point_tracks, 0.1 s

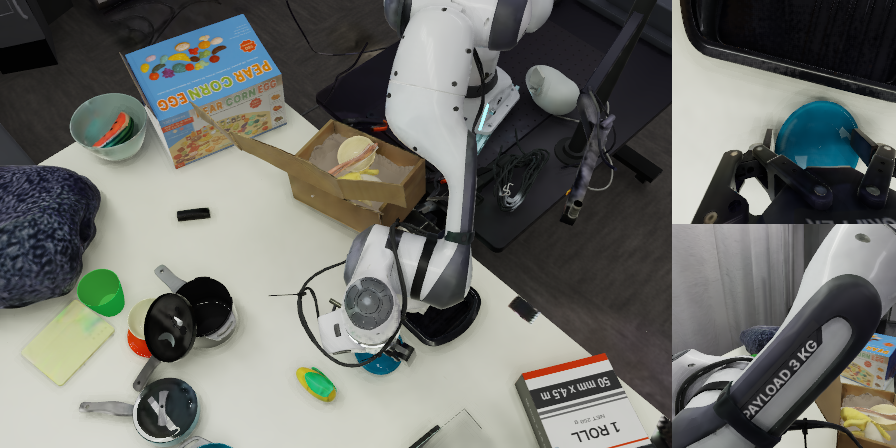R 78 222 1195, 10 33 94, 84 48 -26, 88. Camera 1132, -1 -54 -84
0: (375.1, 331.8, 1.082)
1: (353.6, 327.6, 1.208)
2: (402.7, 358.2, 1.181)

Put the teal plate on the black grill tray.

0: (376.0, 331.7, 1.081)
1: (363.2, 333.0, 1.202)
2: (394.2, 352.3, 1.185)
